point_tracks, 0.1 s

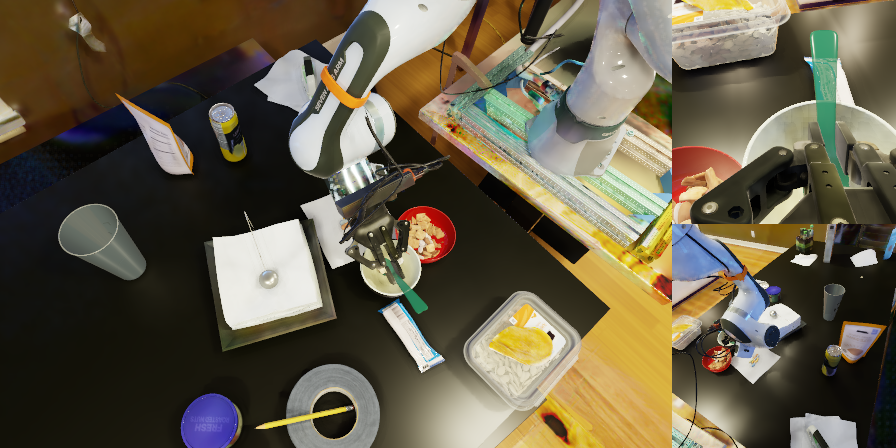R 110 94 805, 43 89 12, -88 45 -17, 15. Camera 825, 0 -45 -89
0: (368.1, 216.4, 0.791)
1: (403.3, 269.9, 0.808)
2: (387.3, 278.6, 0.802)

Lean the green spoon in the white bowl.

0: (368.2, 216.3, 0.791)
1: (400.7, 271.3, 0.806)
2: (389.9, 277.1, 0.802)
